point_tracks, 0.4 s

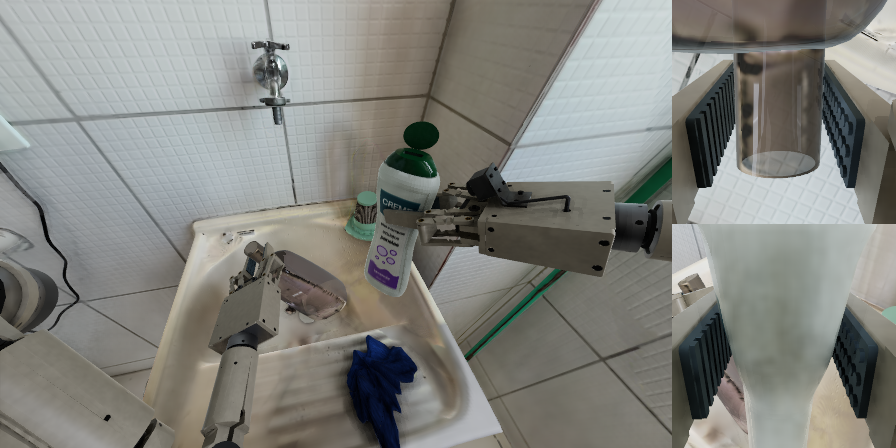R 90 -21 310, -70 -12 71, 65 -54 55, 34. L -150 61 453, -16 -51 85, -86 49 13, 32. Base. Camera 445, 0 -71 -70
0: (512.5, 217.9, 0.225)
1: (392.5, 219.2, 0.295)
2: (411.8, 199.4, 0.325)
10: (251.0, 303.4, 0.352)
11: (249.8, 261.0, 0.457)
12: (271.4, 248.8, 0.450)
base: (0.000, 0.000, 0.000)

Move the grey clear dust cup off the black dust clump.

0: (512.5, 218.1, 0.225)
1: (399.0, 212.5, 0.305)
2: (406.1, 205.2, 0.316)
10: (259.4, 300.1, 0.352)
11: (267.3, 252.5, 0.455)
12: (276.2, 249.0, 0.452)
